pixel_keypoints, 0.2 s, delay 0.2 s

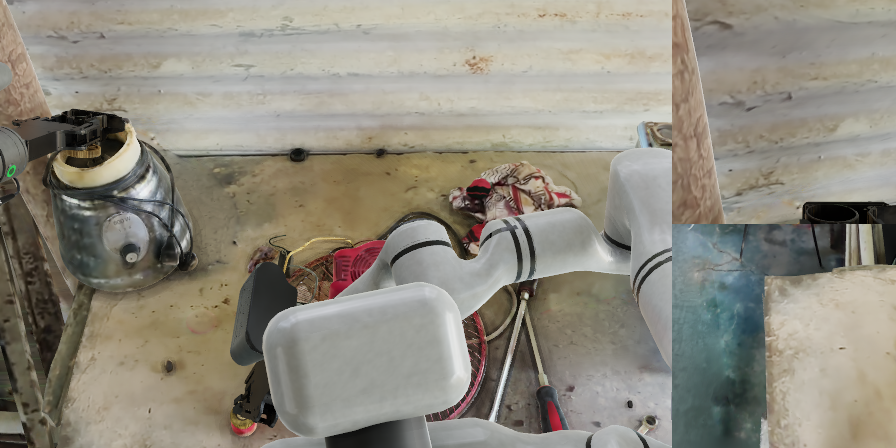R -107 210 830, -56 54 63, 3 -75 66, 5. L -326 -122 891, 16 -31 94, 98 15 -12, 43. Camera 812, 0 -66 -75

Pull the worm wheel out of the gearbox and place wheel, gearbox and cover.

R462706500407782502409759498 L185388504248359506232356500
